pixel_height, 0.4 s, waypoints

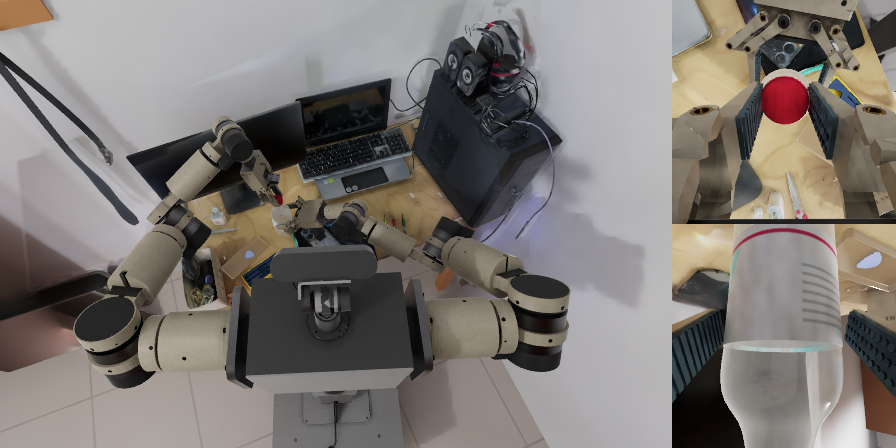R -200 1119 651, -79 56 24, -29 0 -96, 75. L -199 1009 653, 27 96 -4, -13 -1 -99, 30. Camera 1236, -1 87 49, 100 2 0

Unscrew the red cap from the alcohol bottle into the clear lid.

R282217116500500499471 L277199227500500500470
